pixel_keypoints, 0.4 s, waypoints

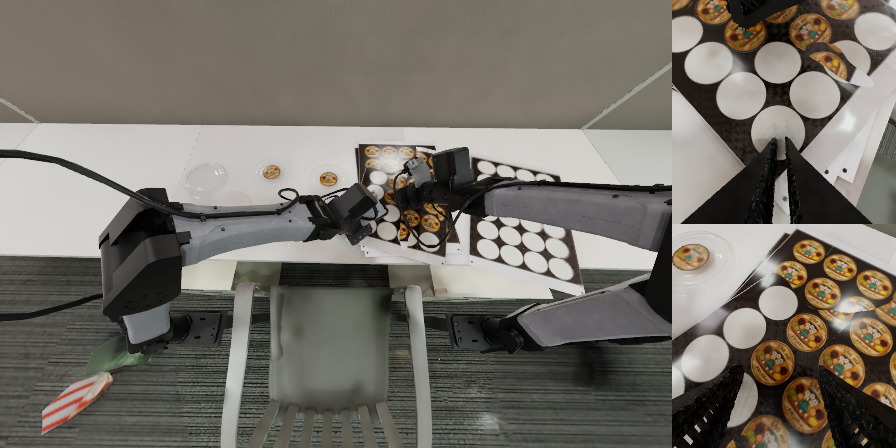R 217 -105 608, -33 -18 93, 85 -48 21, 79. L 85 6 578, 50 7 86, 49 79 -35, 12. Camera 562, 0 -40 -91

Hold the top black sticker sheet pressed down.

R596454500553463498579441501 L518499532535508531532500525
